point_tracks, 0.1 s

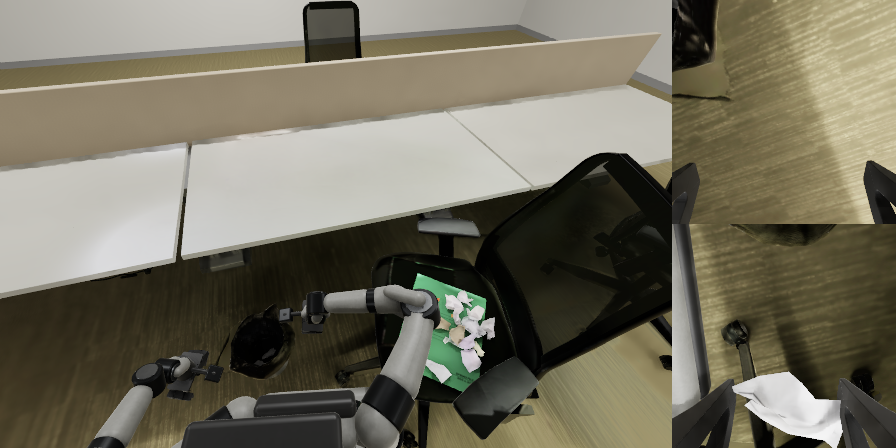R -90 353 1034, -15 57 80, -6 -82 57, 56. L -441 492 919, 1 68 73, -11 73 -68, 89. Camera 1466, 0 -68 -73
0: (313.5, 311.9, 0.937)
1: (310.7, 334.1, 1.012)
2: (310.5, 312.6, 1.055)
10: (181.5, 367.3, 0.831)
11: (188.8, 399.0, 0.882)
12: (203.9, 361.5, 0.955)

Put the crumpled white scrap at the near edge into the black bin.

0: (304.5, 313.6, 0.954)
1: (302.3, 329.3, 1.040)
2: (301.3, 319.5, 1.060)
10: (181.5, 367.3, 0.831)
11: (188.9, 399.0, 0.882)
12: (204.0, 361.5, 0.955)
